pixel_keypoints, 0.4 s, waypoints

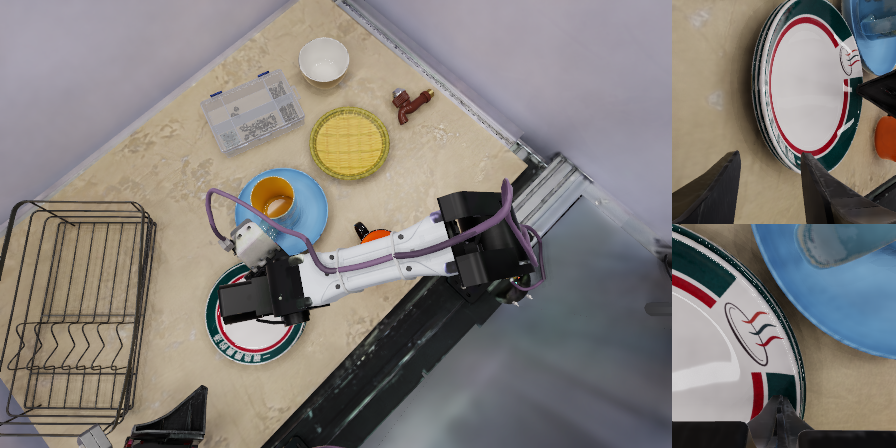R -96 107 714, -27 -13 96, 72 -68 11, 0. L -238 291 611, -11 -73 68, 49 -63 -60, 36. Camera 767, -1 -24 -97

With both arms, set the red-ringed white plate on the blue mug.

R467602467448579469456568470 L346874499364748497354767502
